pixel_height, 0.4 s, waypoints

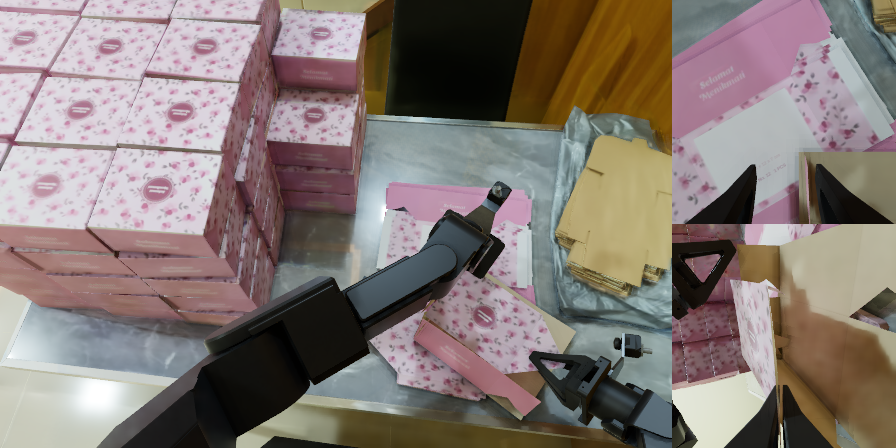R 261 744 154, -66 41 63, 30 91 -28, 2. L 185 742 348, 31 87 39, 77 1 -64, 39. Camera 834, -5 88 47, 100 6 0

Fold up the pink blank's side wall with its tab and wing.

R538359091500500500498 L470252071498499499484
